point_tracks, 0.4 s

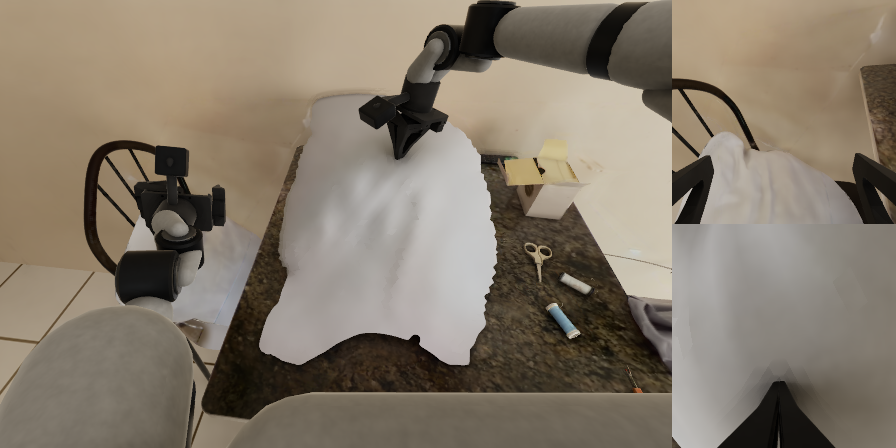R 119 -129 615, -15 76 63, -60 -58 56, 0. L -265 -65 608, -12 -53 84, 98 6 18, 89. Base. Camera 560, 0 -70 -71
0: (420.2, 88.1, 0.538)
1: (404.0, 156.6, 0.609)
2: (396.4, 151.6, 0.620)
10: (172.5, 222.8, 0.507)
11: (222.6, 190.9, 0.618)
12: (159.3, 186.2, 0.598)
base: (0.000, 0.000, 0.000)

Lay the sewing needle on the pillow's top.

0: (420.1, 85.4, 0.536)
1: (406.5, 156.2, 0.603)
2: (393.6, 147.6, 0.622)
10: (172.5, 222.8, 0.507)
11: (222.6, 191.0, 0.618)
12: (159.4, 186.2, 0.598)
